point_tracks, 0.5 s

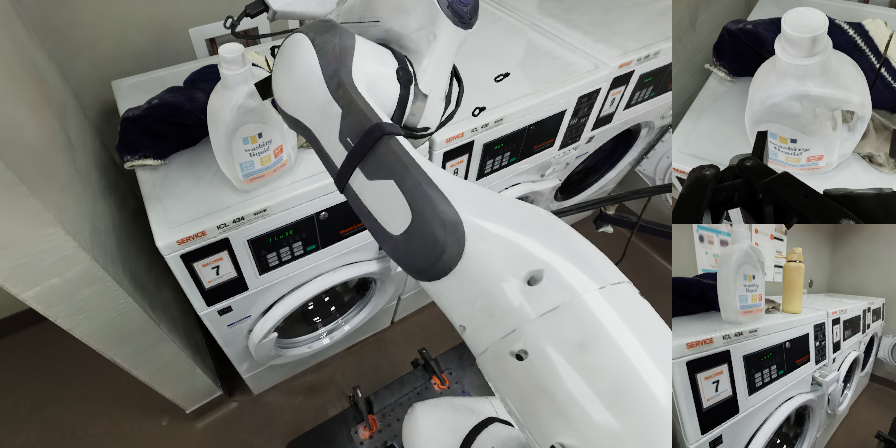R -88 -235 618, -57 -8 82, 70 -56 44, 88. Camera 641, 0 -60 -80
0: (322.1, 59.6, 0.520)
1: (256.1, 93.6, 0.595)
2: (306.5, 67.4, 0.642)

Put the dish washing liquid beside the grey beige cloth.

0: (306.6, 56.8, 0.525)
1: (243.7, 92.0, 0.601)
2: (294.8, 65.3, 0.647)
